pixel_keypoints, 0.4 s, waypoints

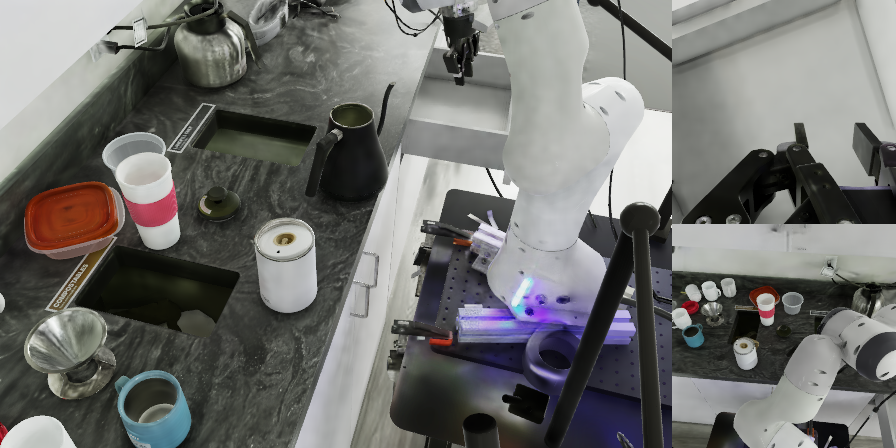R 312 -359 1544, 20 76 62, -58 60 -55, 40. Camera 830, 0 -71 -70

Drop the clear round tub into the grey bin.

R576210438577275449565292444
